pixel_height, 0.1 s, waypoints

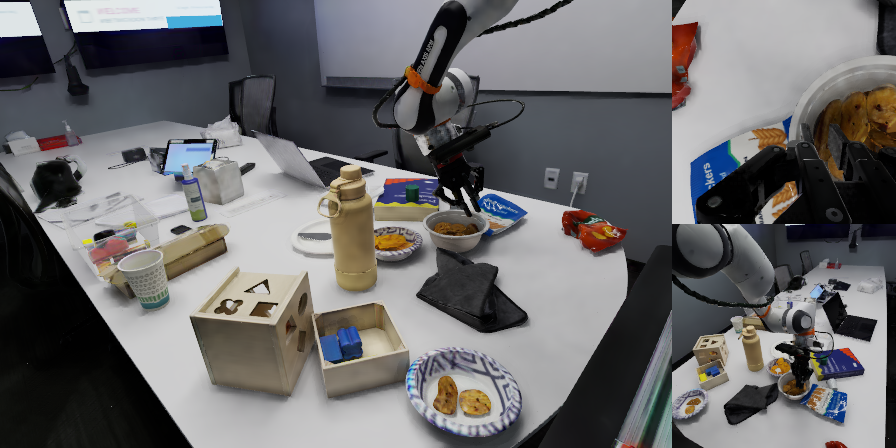R 291 397 847, 39 87 -29, -92 34 -21, 21. Camera 484, -4 43 90, 99 10 0

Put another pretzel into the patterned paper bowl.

R472212086495503502501
